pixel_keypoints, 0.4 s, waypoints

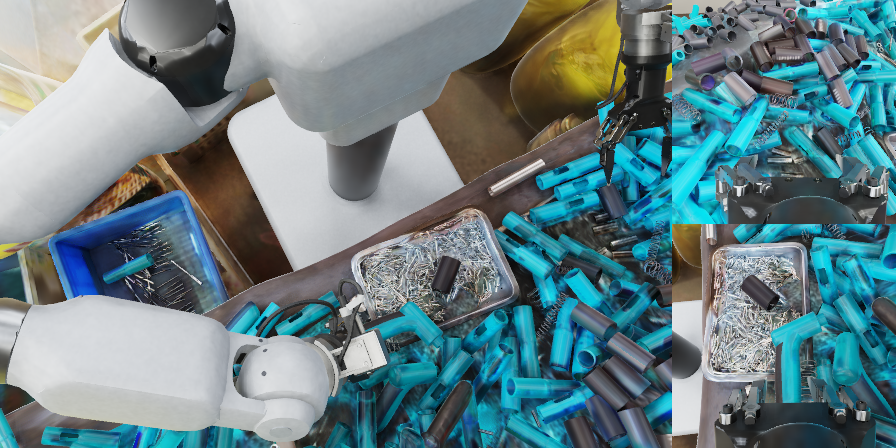R 56 169 836, 37 0 93, 37 92 -15, 46. L 465 -74 843, 14 89 42, -98 18 -6, 88. Camera 973, 0 -16 -99

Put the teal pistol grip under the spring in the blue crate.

R536671573551620563567680563
